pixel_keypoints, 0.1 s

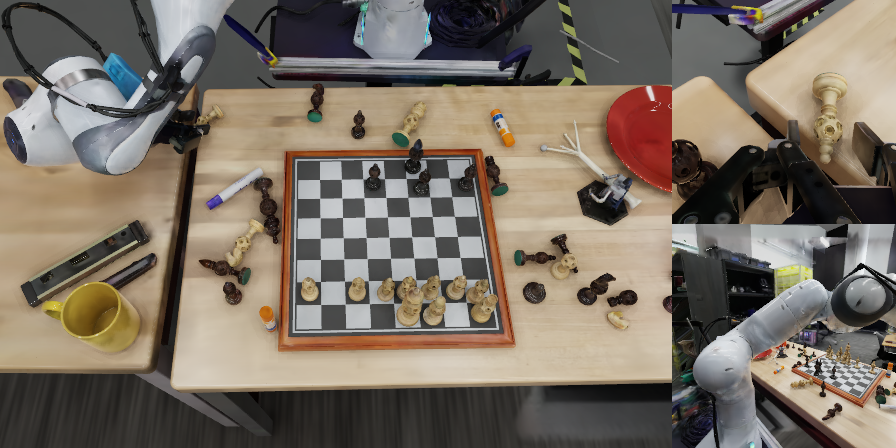R -270 -198 1023, 57 -24 79, 71 63 -32, 41. Camera 844, 1 -45 -89

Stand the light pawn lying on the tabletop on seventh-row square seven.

R315353502358333502375358504
